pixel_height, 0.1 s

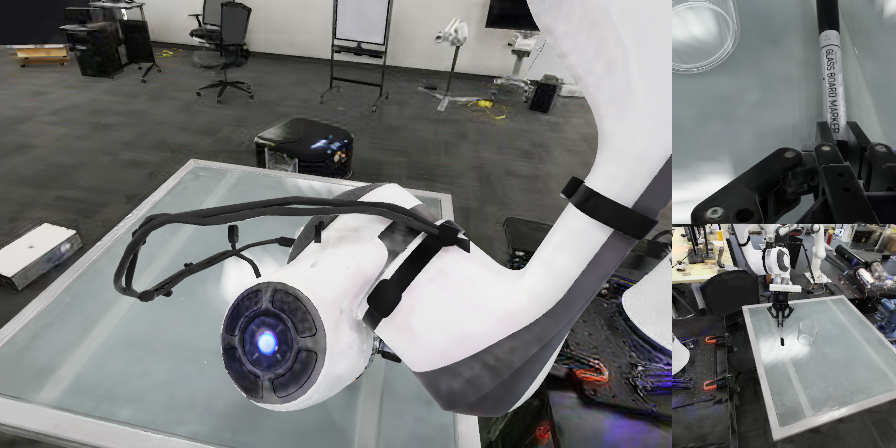R 60 443 339, 26 75 60, 93 -2 -37, 15. Camera 458, 3 59 80, 100 -5 0

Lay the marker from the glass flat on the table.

R358331014504500501485
